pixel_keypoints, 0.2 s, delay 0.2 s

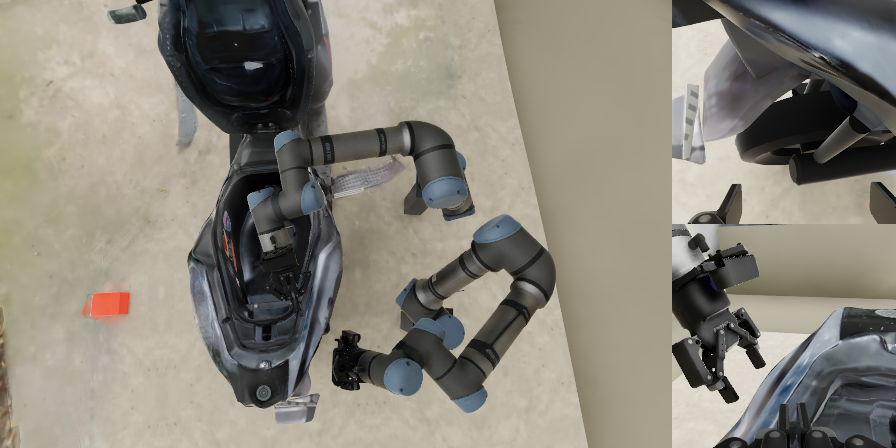R -105 223 1016, 29 95 10, -95 30 -5, 9. L 2 378 1076, -48 15 86, 3 -98 19, 87. Camera 2047, 0 -19 -98

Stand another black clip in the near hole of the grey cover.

R449568501466626501459630501
